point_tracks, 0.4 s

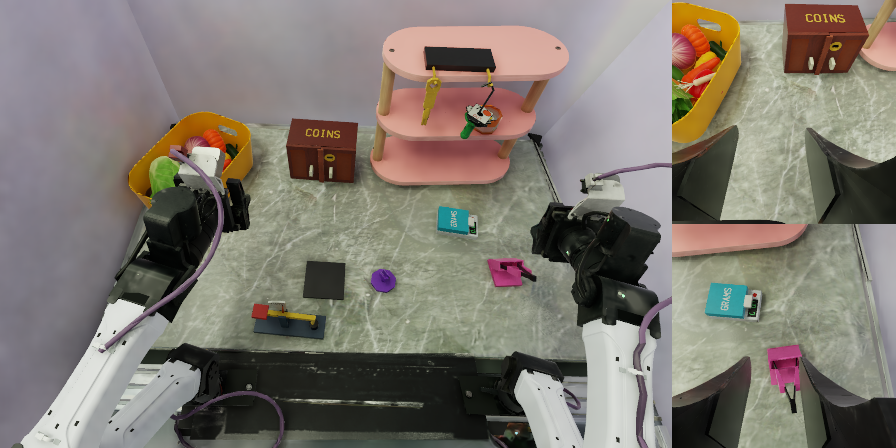R 401 11 723, 8 -52 85, 100 7 -5, 40. L -197 -53 715, 15 -67 72, 99 11 -11, 55. Camera 846, 1 -55 -83
0: (576.3, 269.1, 0.622)
1: (531.6, 228.5, 0.725)
2: (563.9, 230.8, 0.722)
10: (205.0, 240.7, 0.628)
11: (249.8, 197.6, 0.711)
12: (211.5, 193.6, 0.719)

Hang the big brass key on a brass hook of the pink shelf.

0: (576.3, 269.1, 0.622)
1: (531.7, 228.4, 0.725)
2: (563.9, 230.8, 0.722)
10: (196.5, 244.3, 0.637)
11: (243.6, 207.5, 0.728)
12: (206.1, 202.1, 0.735)
